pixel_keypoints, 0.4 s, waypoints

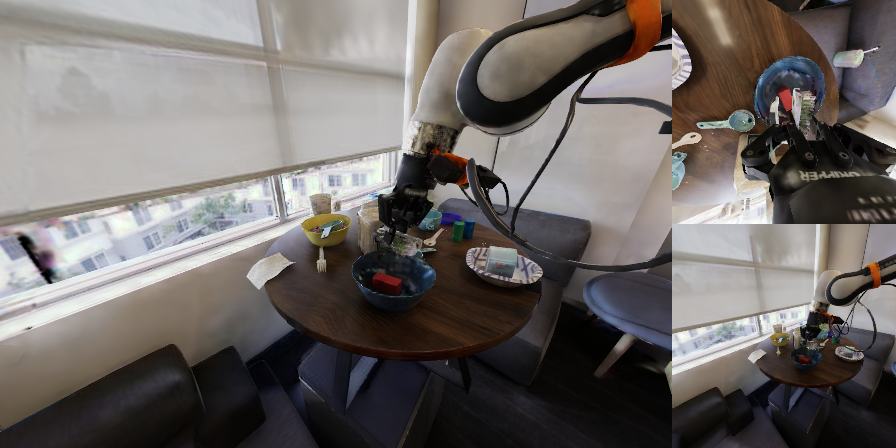R 122 28 467, -23 90 36, -85 0 -53, 29. Camera 348, -7 -92 -38

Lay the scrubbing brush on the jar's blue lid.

R614395705599467675596468704
